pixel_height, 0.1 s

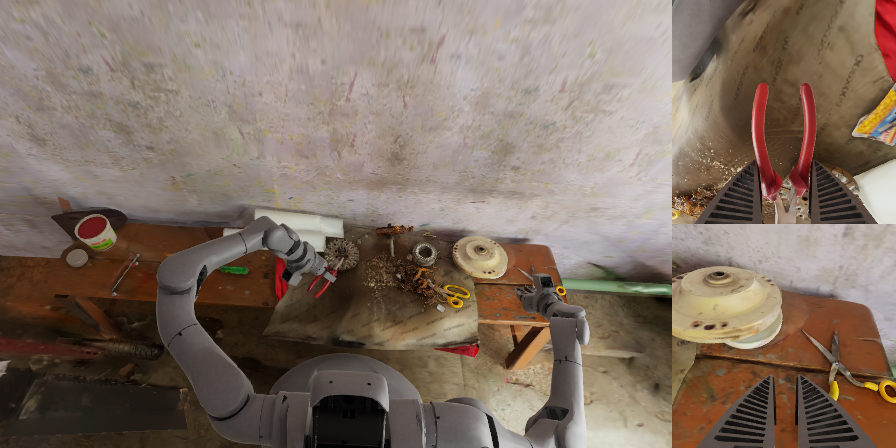R 661 1295 614, 7 76 64, 99 -13 4, 23. L -36 1263 660, 36 92 17, -69 14 71, 54. Camera 1377, 0 82 57, 100 0 0

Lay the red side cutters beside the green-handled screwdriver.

R506287085497469496501 L309275110487466499460
